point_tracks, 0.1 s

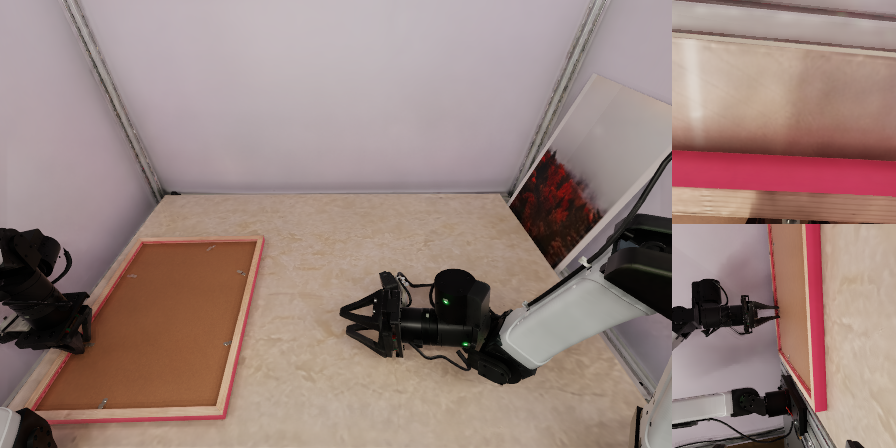R 26 170 538, -96 3 29, 20 78 59, 50. L -491 229 593, 0 77 64, -10 -63 77, 17. Camera 579, 0 -77 -64
0: (422.2, 326.1, 0.504)
1: (347.0, 309.2, 0.518)
2: (354.1, 332.9, 0.559)
10: (41.6, 305.5, 0.517)
11: (84.8, 334.4, 0.608)
12: (74.4, 352.6, 0.579)

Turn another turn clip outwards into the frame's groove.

0: (422.2, 326.0, 0.504)
1: (347.0, 309.1, 0.518)
2: (354.1, 332.8, 0.559)
10: (42.5, 306.6, 0.518)
11: (85.0, 335.9, 0.607)
12: (76.3, 351.5, 0.583)
